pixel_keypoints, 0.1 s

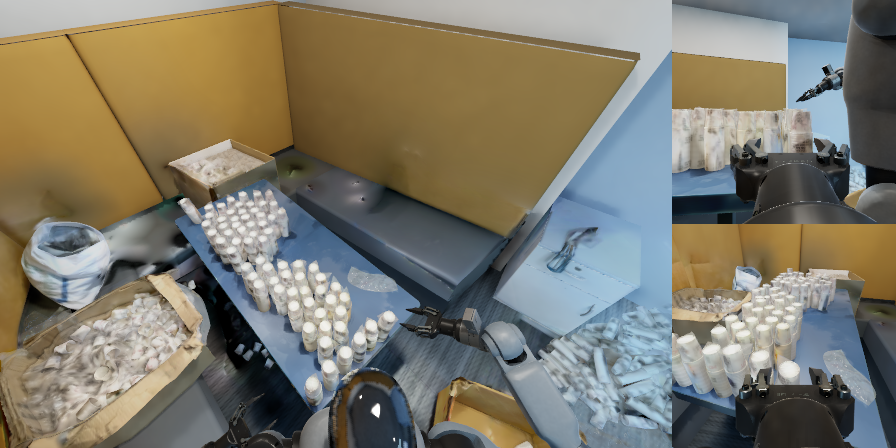R 238 320 959, -74 1 67, 52 -62 59, 56. L -205 564 862, 78 -51 35, 62 58 -54, 82. Camera 1143, 0 -68 -73

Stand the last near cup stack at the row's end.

R604650499565654497574623503 L399818500443798497425748503
